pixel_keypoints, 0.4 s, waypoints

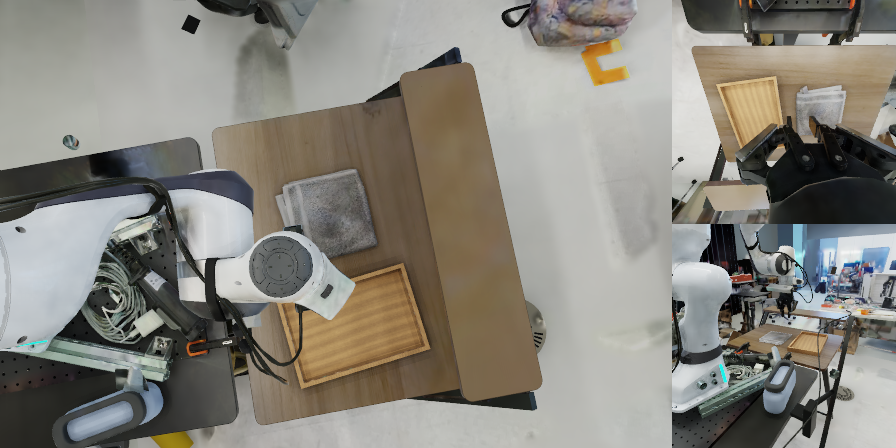R -57 78 935, 1 9 100, -18 -98 9, 36. Camera 1121, 0 -13 -99

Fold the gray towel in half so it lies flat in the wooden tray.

R492536629496562613491525613
